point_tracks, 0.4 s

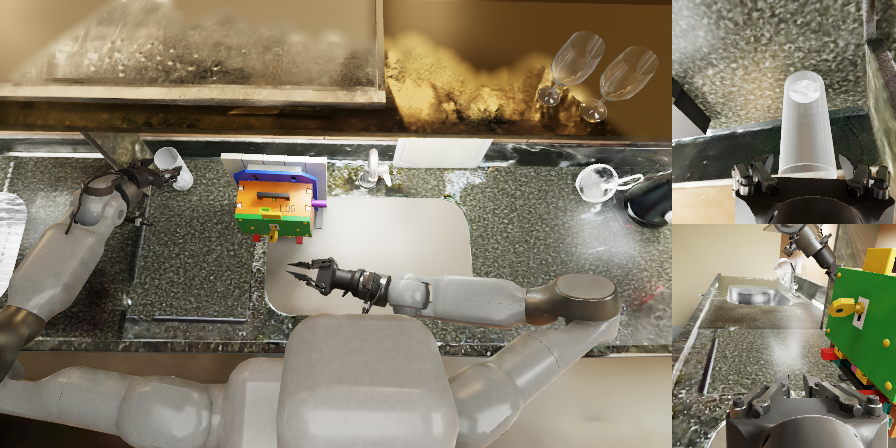R -114 111 1140, -92 -15 35, 24 -95 21, 18. L -444 -158 1201, 18 -40 90, -96 -26 8, 76. Camera 1217, 1 -33 -94
0: (334.8, 277.9, 1.098)
1: (288.5, 275.9, 1.136)
2: (292.4, 261.2, 1.144)
10: (141.2, 178.3, 1.093)
11: (150.0, 159.3, 1.205)
12: (184.2, 168.6, 1.197)

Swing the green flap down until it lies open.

0: (344.4, 250.0, 1.026)
1: (293.1, 252.2, 1.055)
2: (296.3, 236.3, 1.065)
10: (141.1, 178.3, 1.093)
11: (150.2, 159.3, 1.205)
12: (184.1, 168.6, 1.197)
